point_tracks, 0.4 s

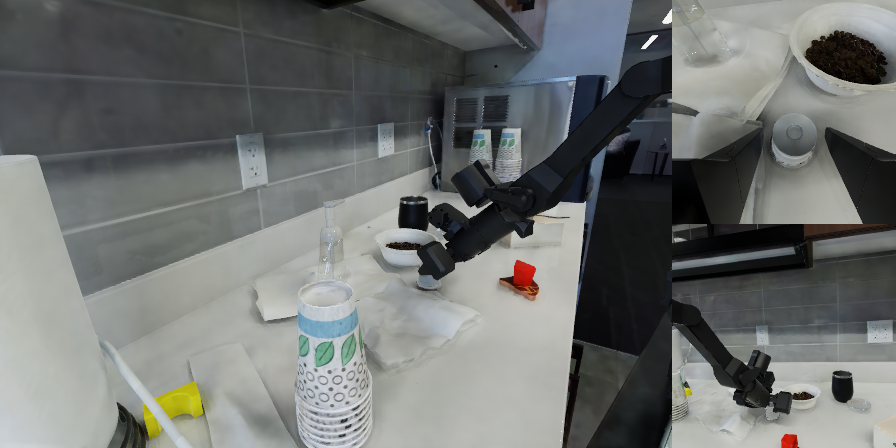R 195 86 692, -46 54 71, 73 -23 64, 56. Camera 342, -5 -95 -29
0: (476.2, 236.1, 0.606)
1: (421.3, 272.2, 0.667)
2: (441.8, 260.7, 0.716)

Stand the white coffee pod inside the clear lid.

0: (475.4, 239.5, 0.609)
1: (422.9, 274.1, 0.674)
2: (439.6, 264.7, 0.714)
